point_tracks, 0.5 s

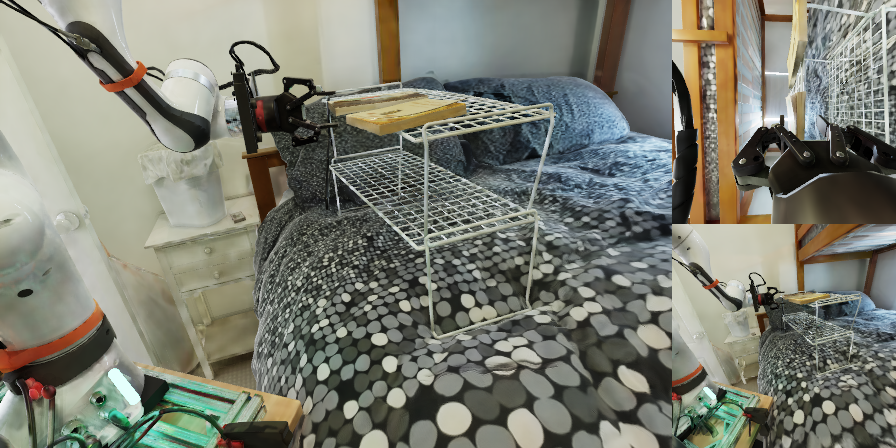R -5 -236 759, 99 -4 -13, 10 90 42, 60. Camera 475, -13 -89 -43
0: (276.8, 113.9, 0.775)
1: (331.4, 88.5, 0.742)
2: (335.2, 128.8, 0.776)

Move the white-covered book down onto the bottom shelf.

0: (286.4, 111.2, 0.779)
1: (340.9, 85.3, 0.748)
2: (344.7, 124.9, 0.783)
